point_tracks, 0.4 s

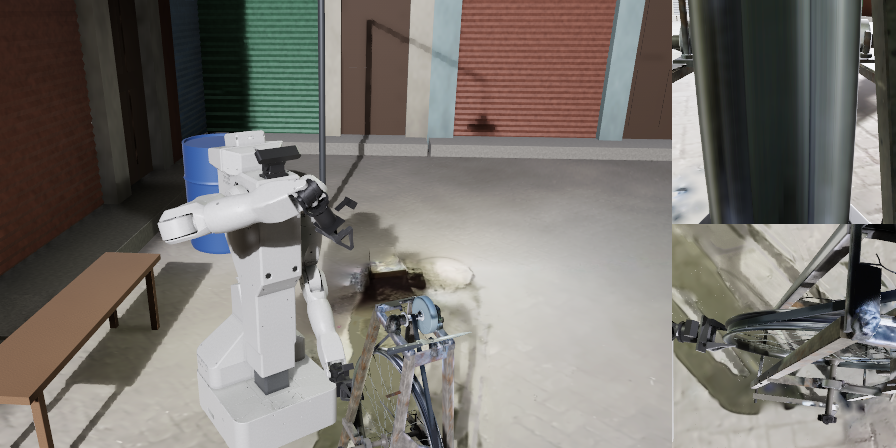R 20 55 1822, 49 69 54, 49 30 -82, 89. L 81 667 2265, 37 23 -90, -93 12 -35, 41. Base. Head 0 41. Camera 1840, 0 -94 -34
0: (323.1, 214.9, 1.757)
1: (334.0, 236.3, 1.867)
2: (351.5, 247.9, 1.777)
10: (345.2, 383.1, 2.374)
11: (349.8, 399.8, 2.255)
12: (364.5, 396.3, 2.276)
base: (0.000, 0.000, 0.000)
head: (0.000, 0.714)

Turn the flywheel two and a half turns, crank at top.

0: (323.2, 214.9, 1.757)
1: (333.9, 236.3, 1.867)
2: (351.6, 248.0, 1.777)
10: (345.6, 365.6, 2.346)
11: (351.2, 386.1, 2.236)
12: (364.0, 383.1, 2.255)
